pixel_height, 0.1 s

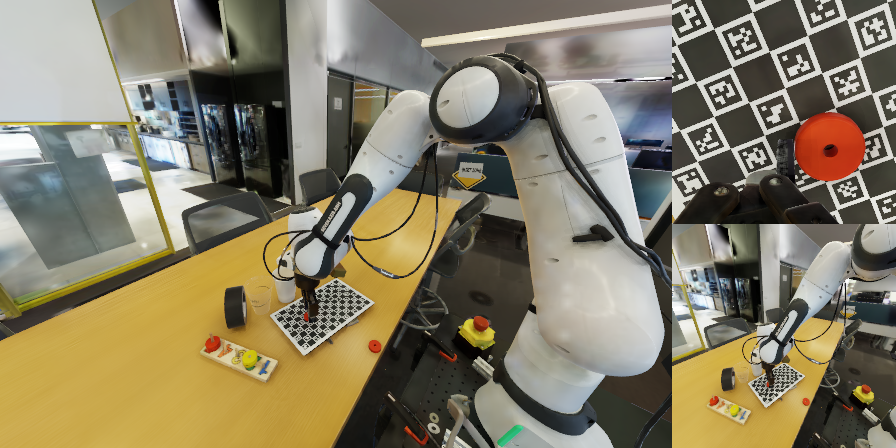R -67 570 537, 5 100 -7, 33 -8 -94, 54. Camera 609, 1 43 90, 100 -3 0

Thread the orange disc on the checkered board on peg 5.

R310313031503500499501
